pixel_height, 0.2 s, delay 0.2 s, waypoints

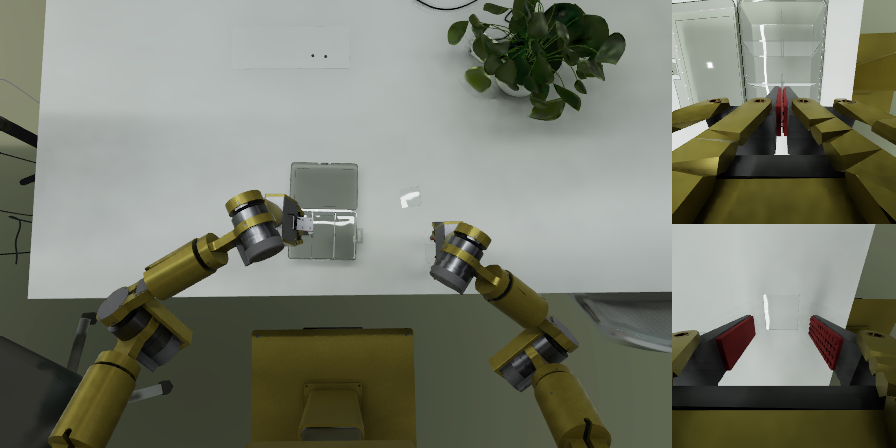R 231 1312 120, -1 100 1, 1 1 -100, 59. L -75 1259 164, 21 98 0, -4 1 -100, 1. Camera 1356, 0 99 14, 100 0 0

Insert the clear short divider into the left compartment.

R436253045501500500501 L301231094500500498499
